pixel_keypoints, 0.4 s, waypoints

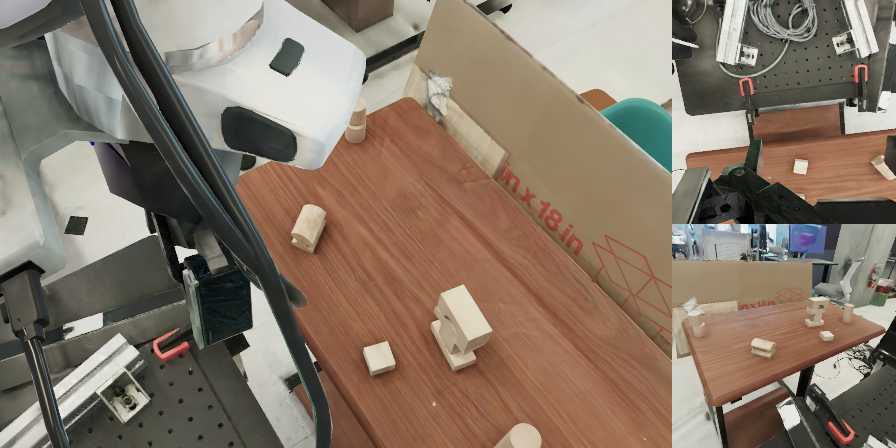R -97 36 437, -11 61 79, -46 -73 50, 87. Camera 733, 0 -57 -82

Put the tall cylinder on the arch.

R476494607498745591434562582
